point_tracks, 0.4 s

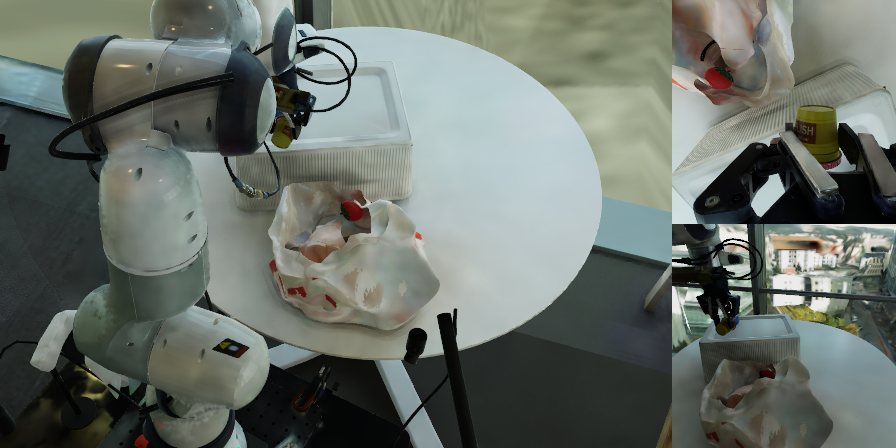R -98 -180 1402, 7 61 79, -93 -24 27, 44. Camera 1200, 1 -63 -77
0: (276.0, 80.6, 1.307)
1: (299.8, 132.5, 1.393)
2: (269.2, 125.5, 1.410)

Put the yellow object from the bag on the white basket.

0: (264.1, 63.0, 1.339)
1: (275.0, 108.2, 1.439)
2: (262.5, 108.2, 1.439)
